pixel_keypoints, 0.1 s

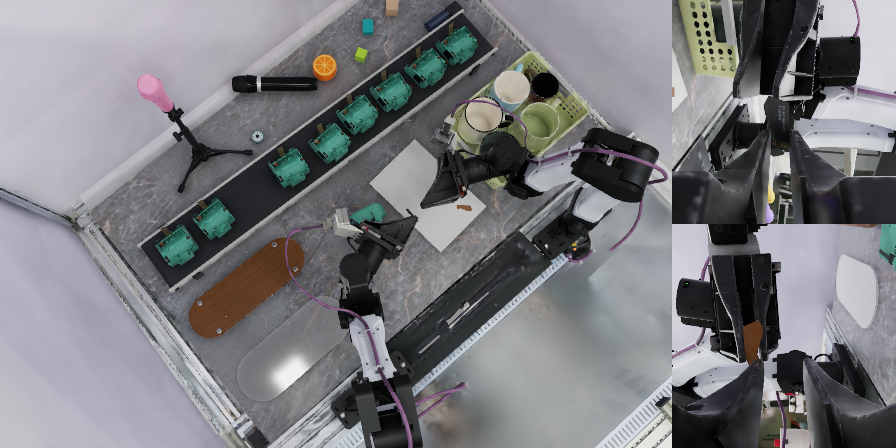R 191 -52 1268, -97 26 -3, 1 17 99, 26. L 152 -8 1235, 49 -82 31, 14 -27 -95, 10. Camera 1402, 0 -19 -98

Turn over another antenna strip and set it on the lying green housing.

R642442500590459497587467502 L543559495567494526563502518
